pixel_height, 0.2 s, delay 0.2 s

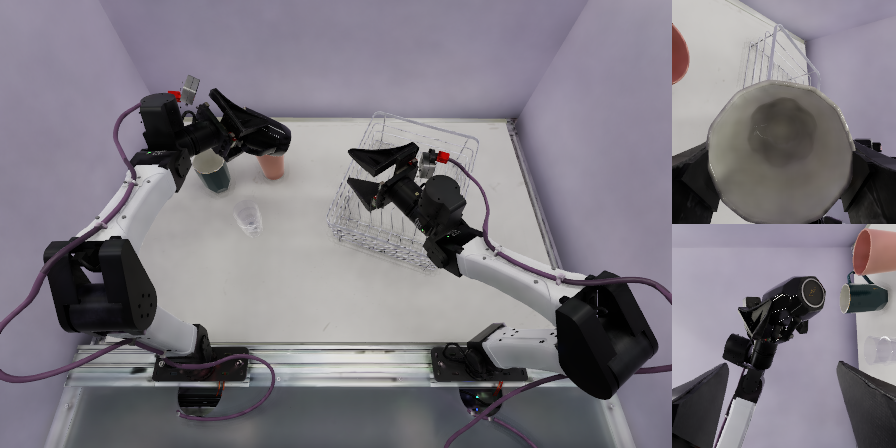R 43 560 443, -60 -1 80, -1 100 1, 87. L -176 573 552, 62 27 74, 50 -86 -10, 79. Camera 855, 0 87 49, 100 0 0

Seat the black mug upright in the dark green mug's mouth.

R357170285497500498501 L232135254502513544459
